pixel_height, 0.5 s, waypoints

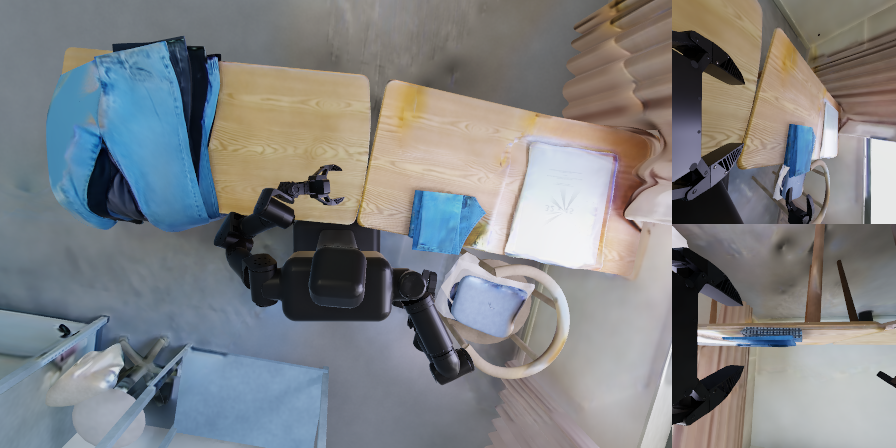R 382 1563 -391, 20 17 96, 4 -98 17, 94. L 28 1465 -48, 80 59 6, 8 0 -100, 94. Camera 1600, 0 99 -13, 100 0 0

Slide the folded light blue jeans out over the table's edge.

R436265098475489504438 L345184135
